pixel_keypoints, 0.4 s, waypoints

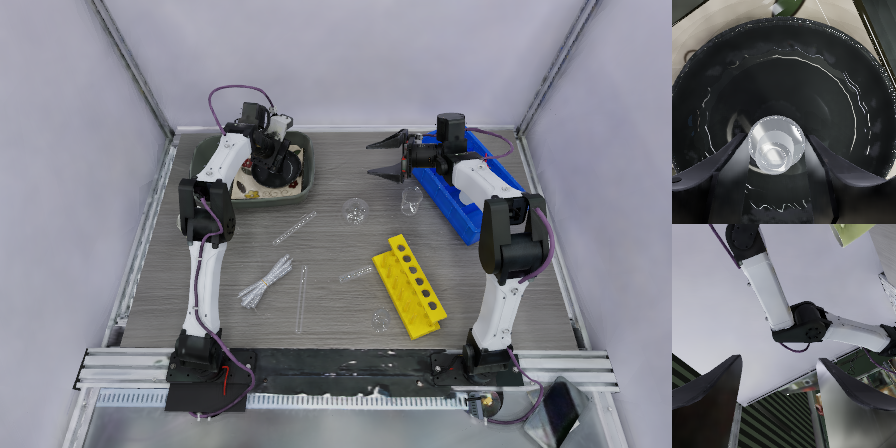R 87 -155 915, -96 -6 28, 7 90 43, 54. L -185 -176 1169, 29 3 96, 86 42 -28, 38. Camera 951, -2 -51 -86

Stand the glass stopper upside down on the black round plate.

R588404500536378498537427502 L420406507441421511436417502
